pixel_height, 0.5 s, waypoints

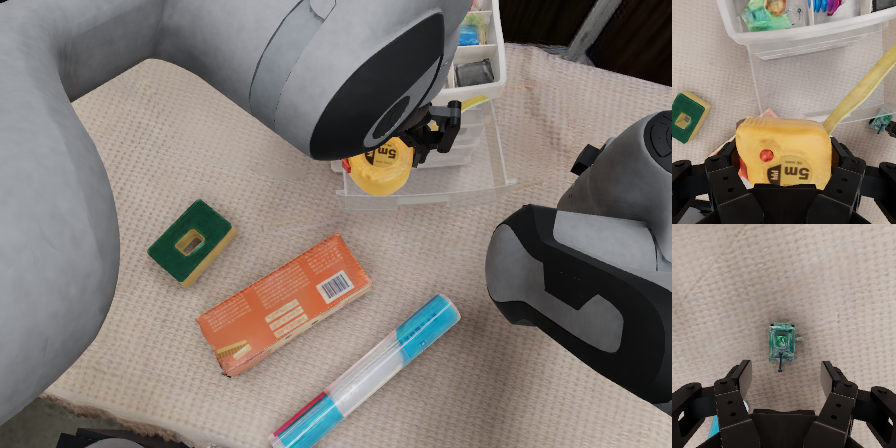R 267 743 209, 0 100 -1, 85 0 -53, 61. L 43 572 282, -1 100 1, 99 1 -11, 69. Camera 843, 0 94 33, 100 0 0

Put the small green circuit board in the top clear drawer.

R548264100500500500501 L384144212498498522460
